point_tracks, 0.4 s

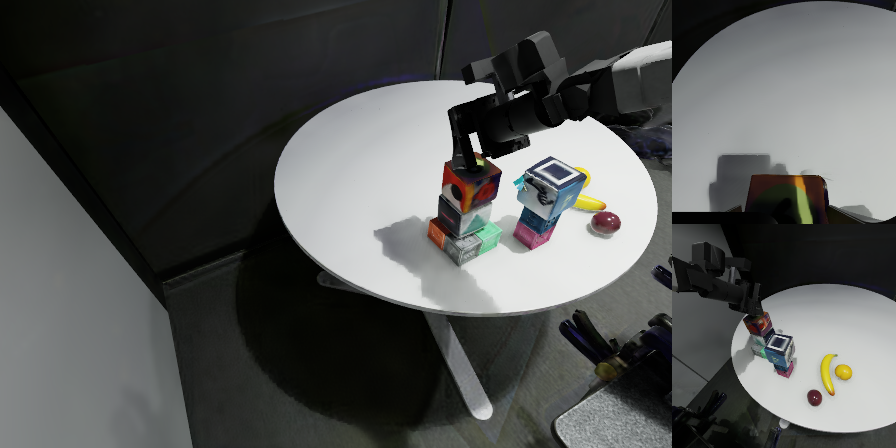R 255 -120 676, -24 -3 97, 92 -33 21, 74. Camera 654, -9 -69 -72
0: (520.9, 147.6, 0.560)
1: (452.1, 166.6, 0.666)
2: (494.6, 151.6, 0.686)

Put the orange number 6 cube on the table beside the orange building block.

0: (521.6, 157.1, 0.568)
1: (454.5, 176.6, 0.675)
2: (496.5, 161.1, 0.694)
